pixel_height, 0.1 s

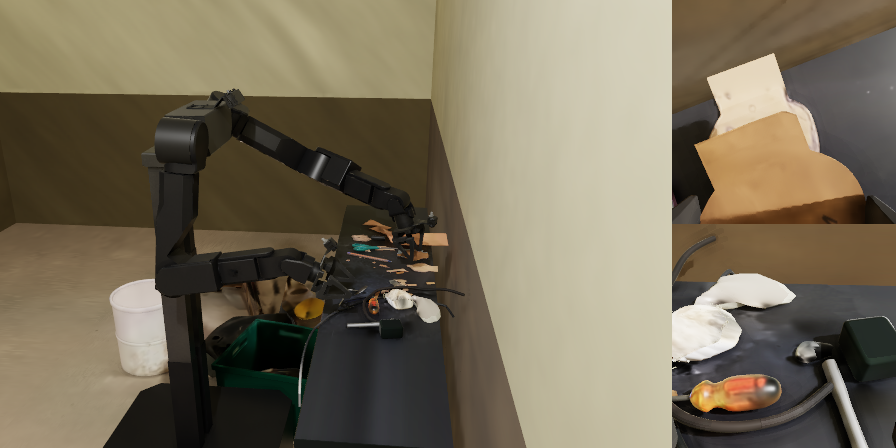R 33 713 1472, 92 38 -10, -10 -3 -99, 99. L 249 746 1787, 32 94 -15, -46 1 -89, 73. Camera 803, 0 34 94, 100 0 0

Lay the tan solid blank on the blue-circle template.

L419257039499501502494
